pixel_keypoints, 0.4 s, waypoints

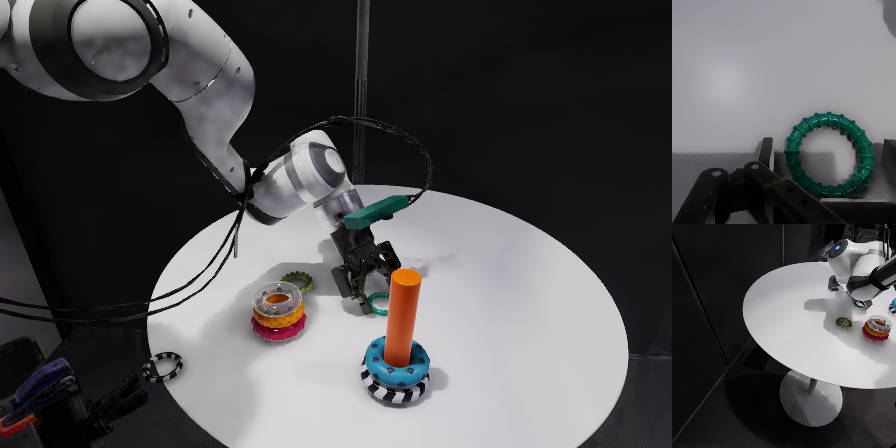R 91 150 830, 43 90 -3, -72 33 -61, 80. Camera 542, 0 -87 -49

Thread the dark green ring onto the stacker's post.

R519532496563601493531634497
